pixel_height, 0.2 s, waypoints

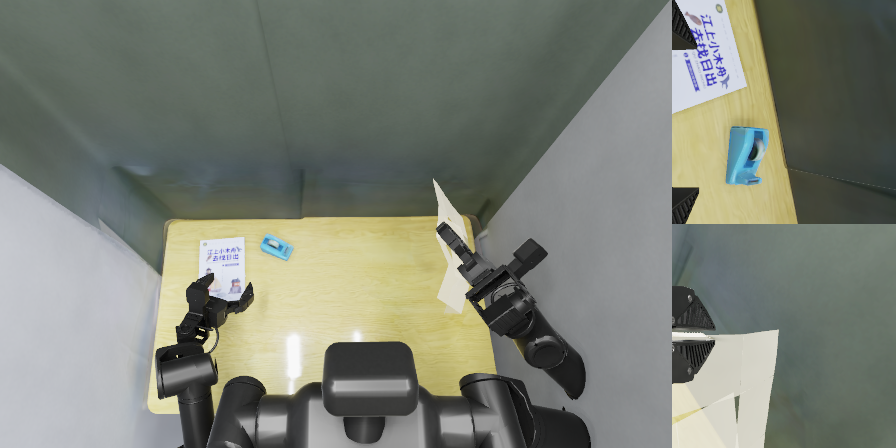R 237 904 366, -34 42 84, 66 75 -11, 9. L -319 1159 324, 20 59 78, 97 1 -25, 108. Camera 1278, -2 92 39, 100 2 0

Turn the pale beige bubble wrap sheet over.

R432234352499497499491
